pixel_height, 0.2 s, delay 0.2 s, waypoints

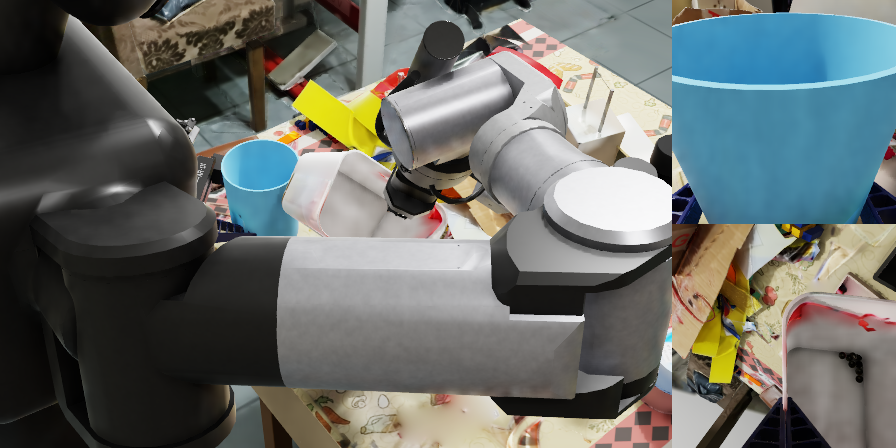R 84 670 729, -1 84 55, -41 49 -77, 3. L -102 804 825, 98 14 -14, -14 0 -99, 87. Camera 875, 0 71 70, 100 0 0

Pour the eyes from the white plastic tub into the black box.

R408192194505497504497 L263213063499500500487
